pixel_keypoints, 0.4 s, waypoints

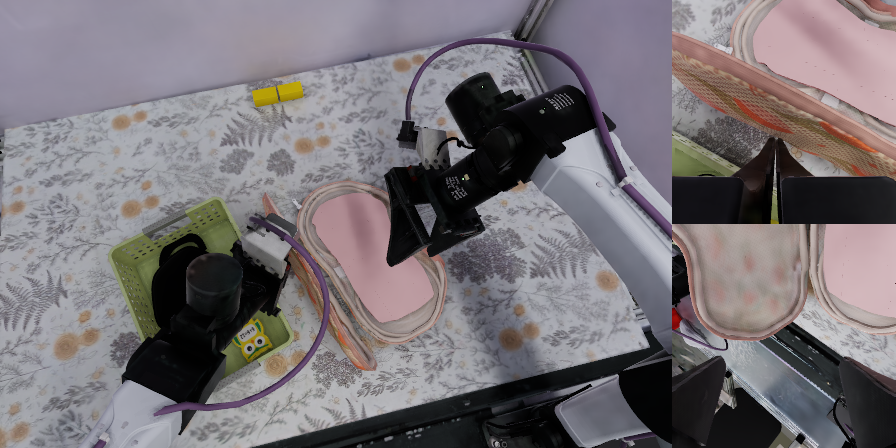R 105 34 586, -59 44 68, 72 -9 69, 87. L -79 60 656, 45 -50 74, 85 49 -18, 0. Camera 772, 0 -34 -94

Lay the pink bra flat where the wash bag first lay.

R586443541533526623594476544 L400636500
